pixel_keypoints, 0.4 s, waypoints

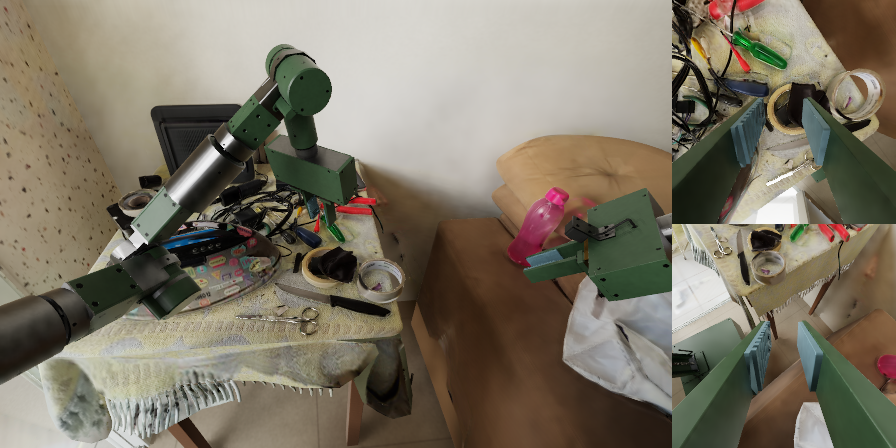R 310 67 492, -55 39 74, 51 -55 66, 24. L -27 -18 624, 13 65 75, 82 36 -45, 35. Base. Head 0 40. Camera 509, 0 -77 -64

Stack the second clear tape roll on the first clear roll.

R795524500698578503701553497 L540469391561552395535524418 E500500
